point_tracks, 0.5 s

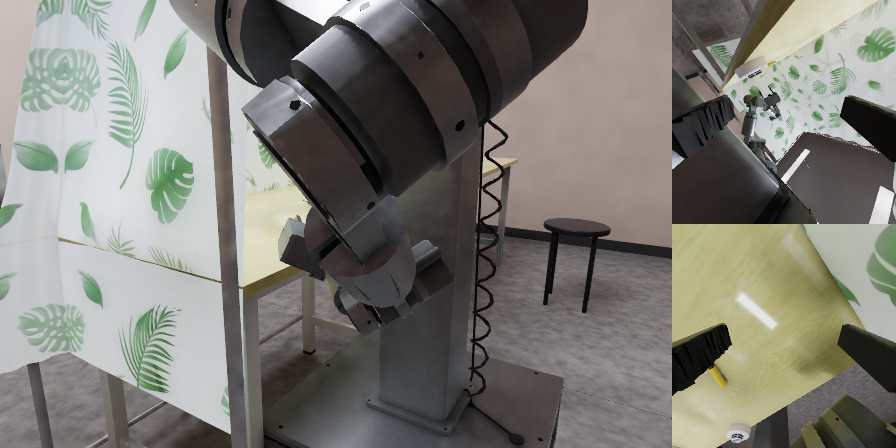R 80 -257 1565, 3 97 23, 97 -8 22, 96. L -22 16 784, -16 -28 95, -89 -37 -27, 96. Camera 278, 0 -97 -24
0: (357.9, 116.0, 1.538)
1: (342.7, 151.8, 1.553)
2: (374.4, 150.3, 1.578)
10: (334.3, 257.0, 0.670)
11: (293.3, 220.7, 0.768)
12: (352.3, 244.9, 0.799)

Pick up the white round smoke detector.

10: (318.3, 230.7, 0.799)
11: (275.2, 211.4, 0.890)
12: (329.2, 220.7, 0.930)
